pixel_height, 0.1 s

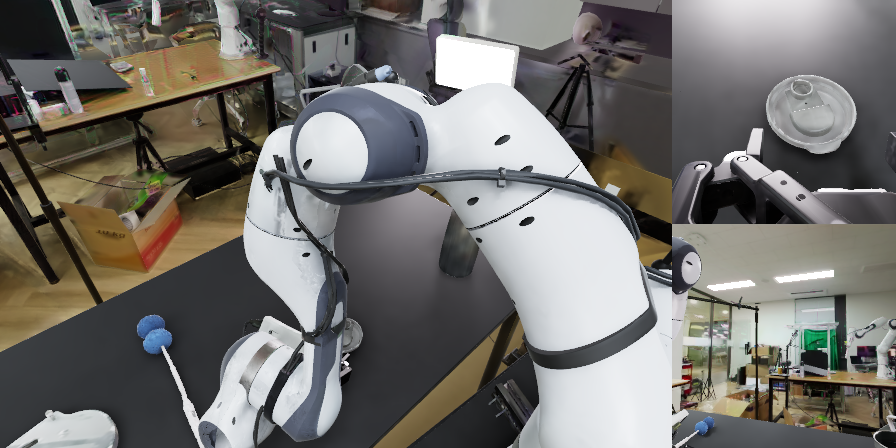R -13 756 518, 46 45 77, 85 2 -52, 88. Camera 803, 0 63 78, 100 0 0

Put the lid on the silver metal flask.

R329350042500499502500
